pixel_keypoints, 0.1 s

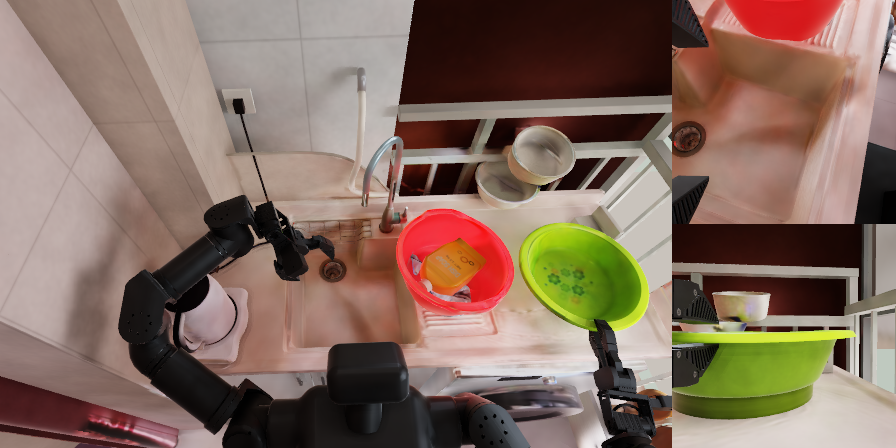R 738 286 1045, 10 -82 56, 1 57 82, 19. L -51 128 1048, 45 47 76, -83 53 17, 108. Camera 1366, -2 -56 -83

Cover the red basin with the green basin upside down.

R773716499762648507758651492 L460541500465583499500551501
